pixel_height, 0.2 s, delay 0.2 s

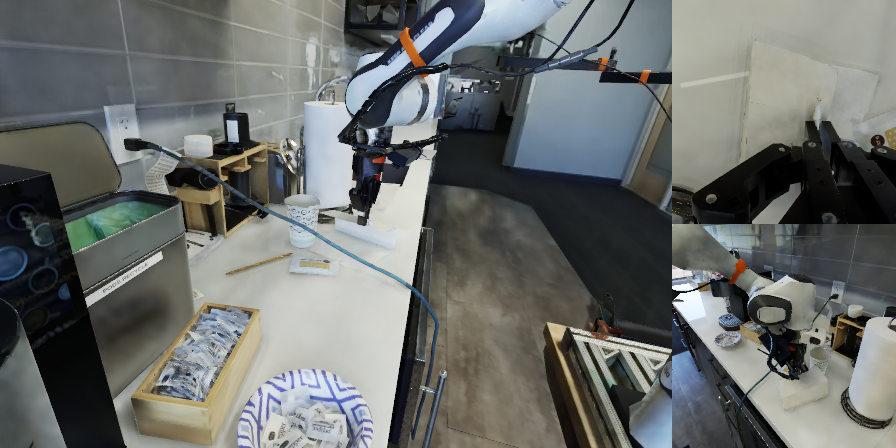R 82 313 753, 1 100 -3, -46 -3 -89, 9. Camera 403, 2 40 92, 100 -6 0

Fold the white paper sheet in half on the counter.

R355241038503500500491
